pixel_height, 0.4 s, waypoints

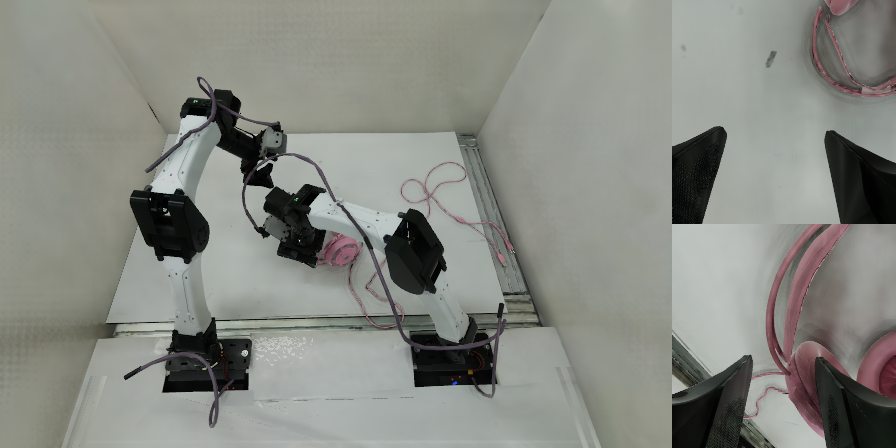R -58 778 359, -13 99 2, 24 1 97, 50. L -170 653 551, 68 73 8, -3 13 -99, 79. Camera 857, 0 86 51, 100 0 0

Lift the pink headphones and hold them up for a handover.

R313260048500502501499 L272171206501500500499
